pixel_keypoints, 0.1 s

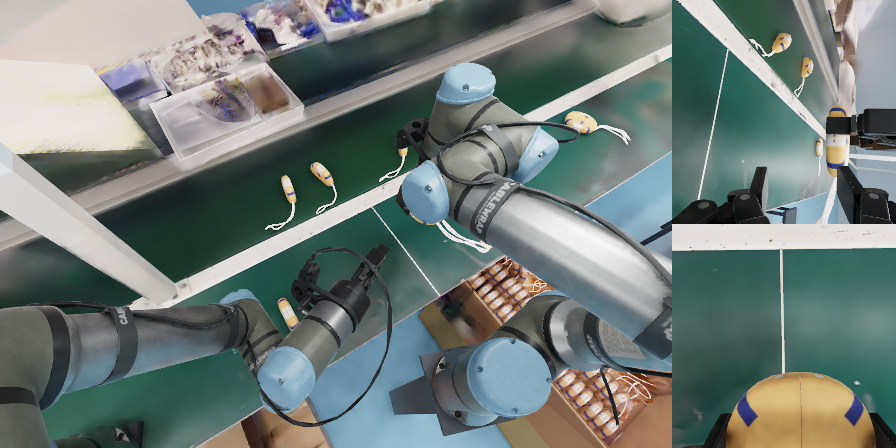R 196 -47 747, 0 51 86, 87 -43 25, 84. L 87 71 666, 51 -50 70, 23 -71 -67, 51. Camera 822, 0 -51 -86

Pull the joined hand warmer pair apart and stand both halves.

R598419500573479507595461493 L539606548566524513559548519
